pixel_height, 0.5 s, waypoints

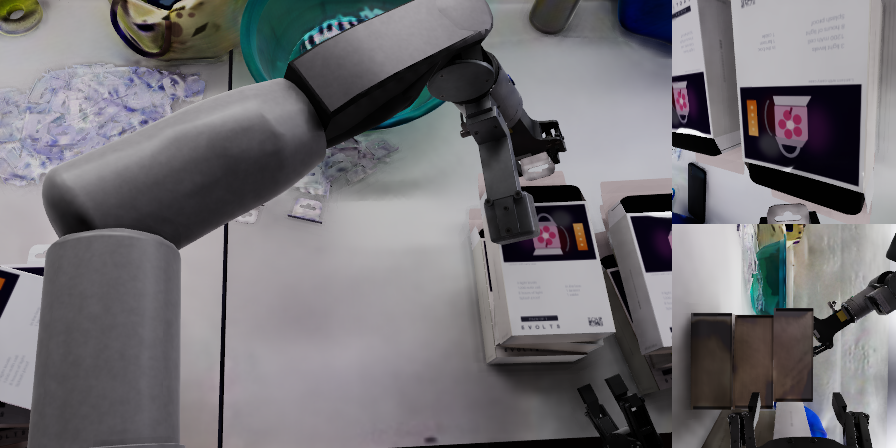R 303 678 81, -36 0 93, 0 -100 0, 69. L 254 650 358, 56 83 3, -83 56 -3, 39. Camera 803, 1 92 39, 100 -1 0

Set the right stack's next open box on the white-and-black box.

R600391125500502500501 L538187147500500500493
